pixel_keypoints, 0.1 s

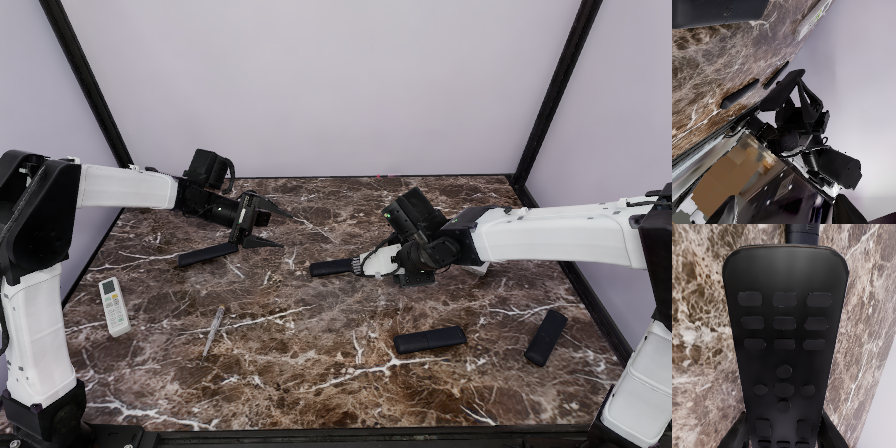R 126 78 752, -15 21 97, -14 -97 19, 37. L -105 12 733, 95 31 5, 31 -95 -7, 58. Camera 663, -1 -74 -68

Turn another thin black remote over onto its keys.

R563545473534539482535524468 L389481500453483500441535500
